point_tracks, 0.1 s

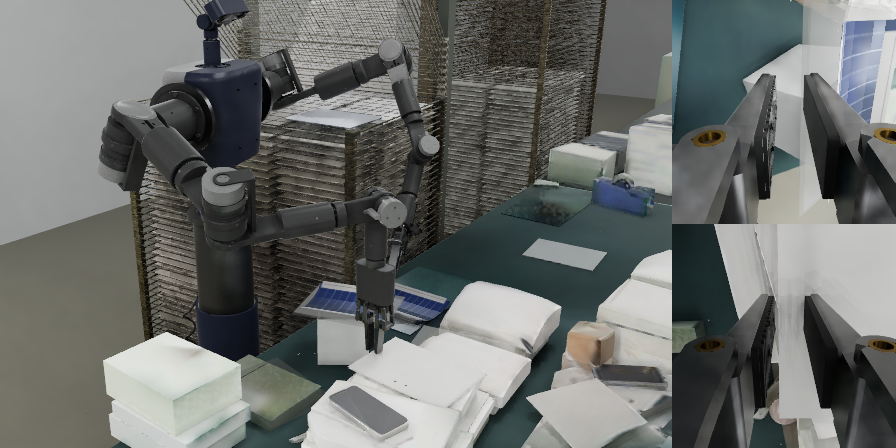R 84 265 1610, 0 94 35, 76 22 -61, 16. L 153 111 1945, -23 90 -38, -25 -43 -87, 14. Camera 951, 0 -94 -34
0: (375.0, 295.3, 1.568)
1: (367.8, 341.9, 1.621)
2: (380.8, 347.2, 1.598)
10: (402.4, 225.2, 1.990)
11: (392.2, 263.2, 1.930)
12: (394.5, 268.1, 1.960)

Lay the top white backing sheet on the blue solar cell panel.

0: (375.2, 295.6, 1.569)
1: (370.7, 343.5, 1.616)
2: (377.9, 346.4, 1.604)
10: (402.3, 225.2, 1.990)
11: (392.1, 263.1, 1.930)
12: (394.5, 268.2, 1.961)
